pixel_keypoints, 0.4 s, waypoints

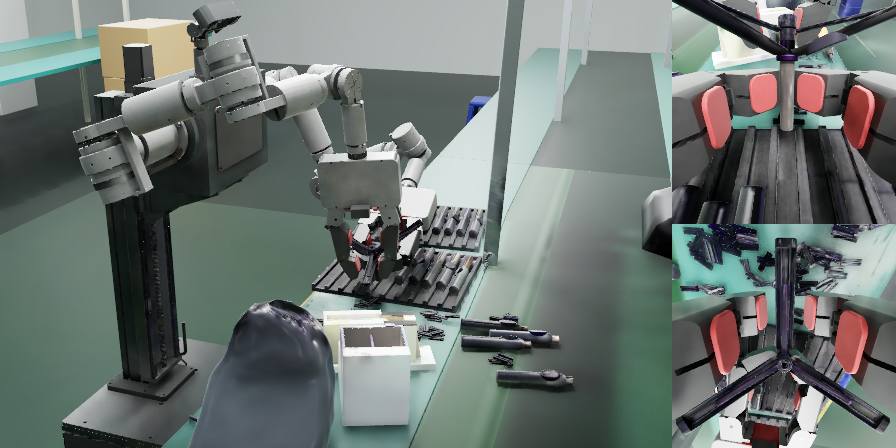R 78 108 1847, 10 89 45, -98 2 19, 54. L 94 108 1928, -32 67 -67, -93 -8 36, 2. Camera 852, 0 -94 -34

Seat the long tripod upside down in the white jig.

R529503501542571503524572499 L552515499535563498542565500
